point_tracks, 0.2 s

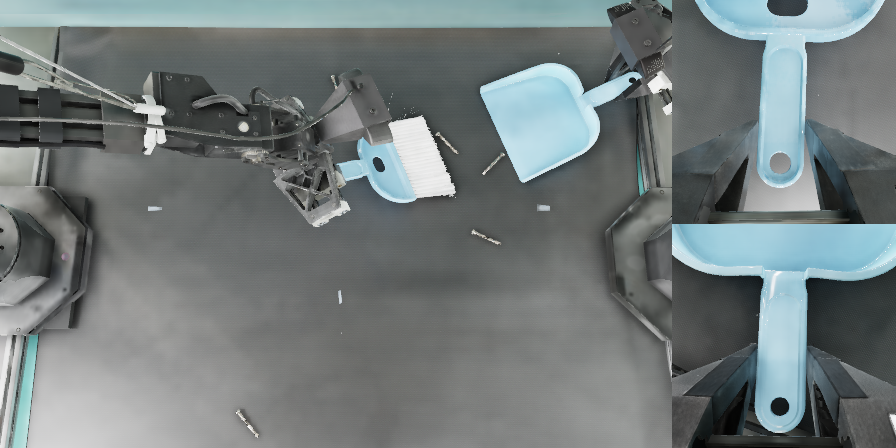R 393 -191 837, -29 35 89, -34 -91 24, 24. L -10 -66 774, 35 10 93, 39 89 -24, 24. Camera 806, -2 -27 -96
0: (687.0, 32.6, 0.730)
1: (624.2, 100.5, 0.832)
2: (609.8, 73.6, 0.842)
10: (289.6, 153.3, 0.662)
11: (335.2, 187.8, 0.768)
12: (321.7, 157.9, 0.779)

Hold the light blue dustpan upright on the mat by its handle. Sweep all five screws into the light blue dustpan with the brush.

0: (687.8, 37.5, 0.732)
1: (621.5, 98.2, 0.836)
2: (614.9, 86.1, 0.841)
10: (289.3, 159.0, 0.666)
11: (329.7, 184.8, 0.776)
12: (323.9, 171.3, 0.781)
